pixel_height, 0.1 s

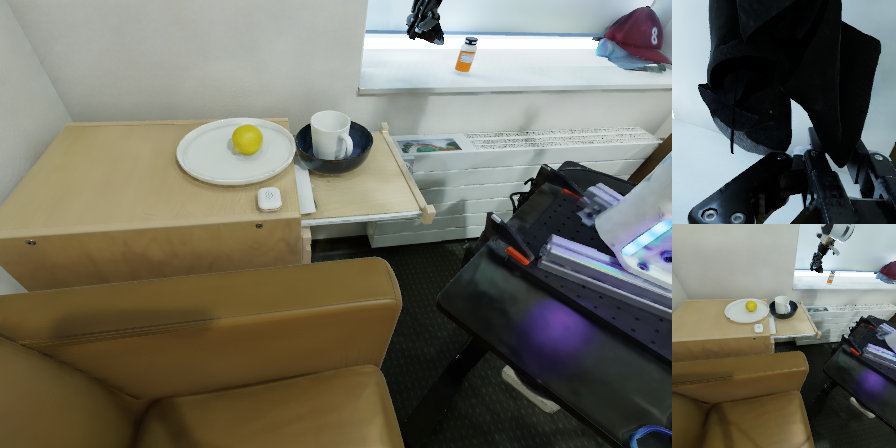R 237 287 1051, -29 93 22, 19 28 -94, 19. Camera 487, 4 72 69, 100 -6 0

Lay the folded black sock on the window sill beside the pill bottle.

R406039171496497501481
